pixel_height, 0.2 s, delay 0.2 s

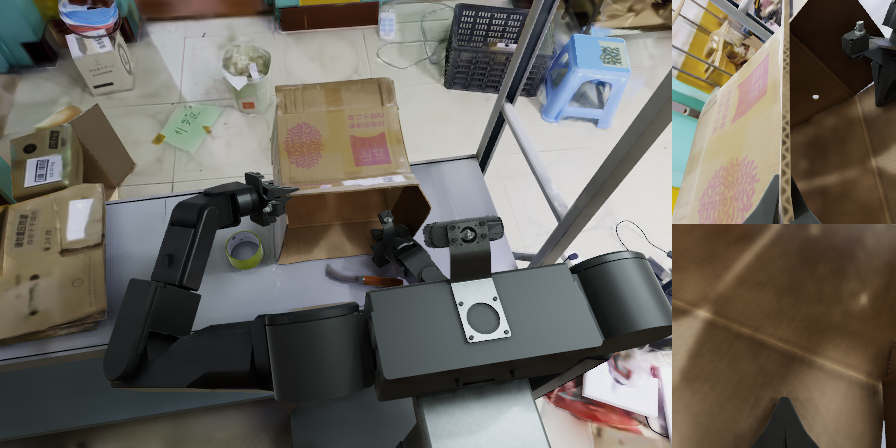R 93 1098 634, -45 50 74, 86 0 52, 0. L -92 869 605, 82 33 47, 7 76 -65, 2. Camera 1113, 0 86 52, 100 0 0

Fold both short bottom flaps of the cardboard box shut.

R375234012499500499500 L279191243501497503498
